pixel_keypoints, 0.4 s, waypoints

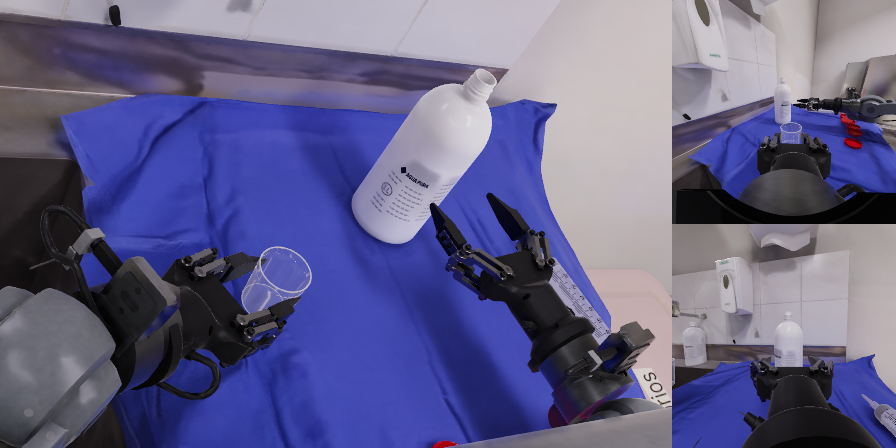R 136 -23 1009, -48 -77 41, 76 -14 63, 89. L -54 52 832, 48 -17 86, 66 71 -23, 47. Camera 702, 43 -62 -66

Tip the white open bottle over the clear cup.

R676572510579450510648432509 L358638500462626501418550499
